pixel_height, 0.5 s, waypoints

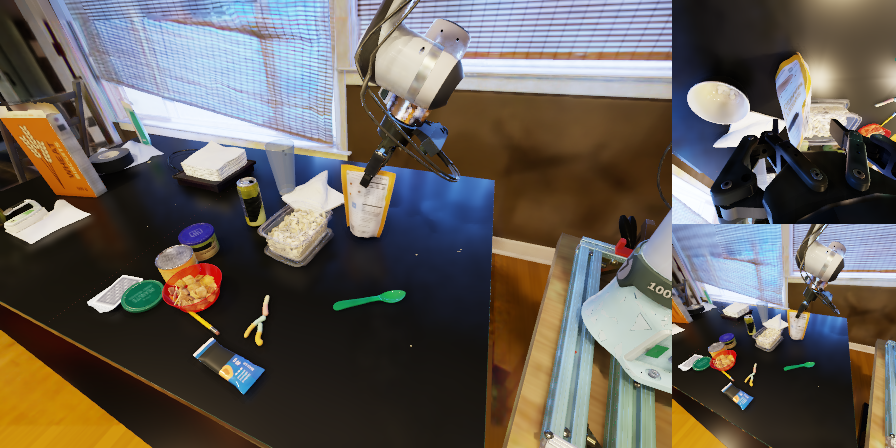R 64 358 664, -42 90 8, -40 -10 -91, 72. Camera 528, -3 60 80, 100 5 0

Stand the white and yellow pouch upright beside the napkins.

R366179163501500500436
